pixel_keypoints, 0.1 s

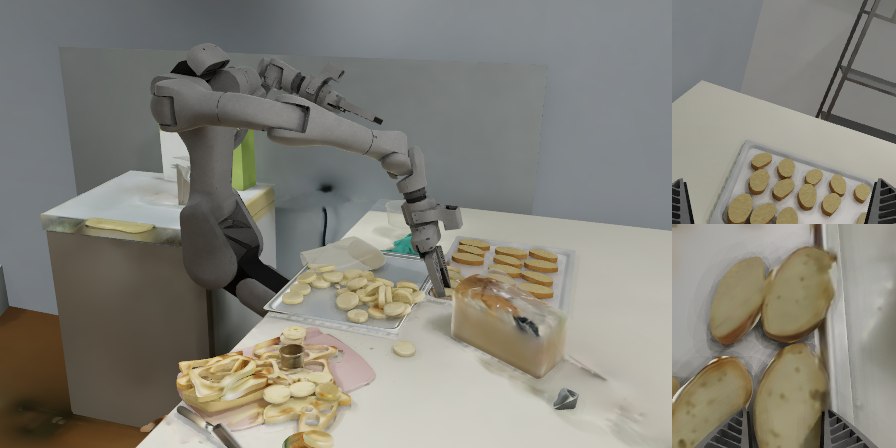R 272 161 1829, 30 93 21, -36 32 -88, 46. L 115 -306 2102, 88 44 -19, -23 4 -97, 119. Camera 803, 0 -94 -34

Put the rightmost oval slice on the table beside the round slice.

R594531501609588503603605499
